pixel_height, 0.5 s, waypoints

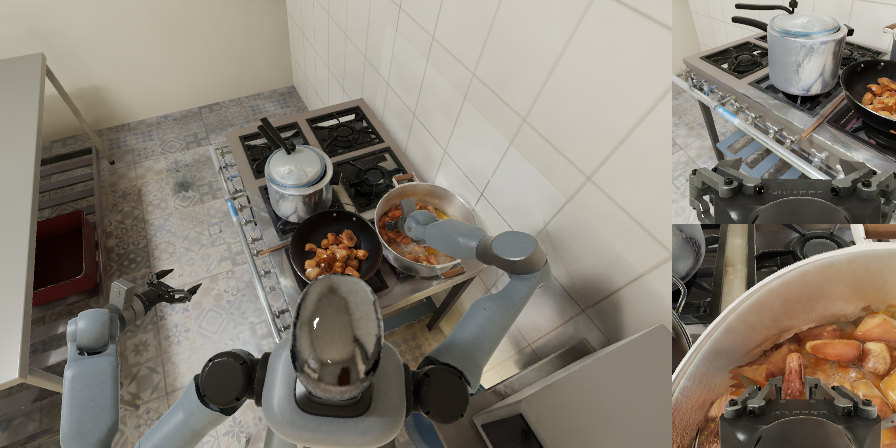R 231 1147 792, -18 81 56, 95 0 31, 24. L -427 971 473, 35 58 74, 90 1 -44, 103. Camera 1210, 2 82 57, 100 -2 0

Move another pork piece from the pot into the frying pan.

R389224063500500500484
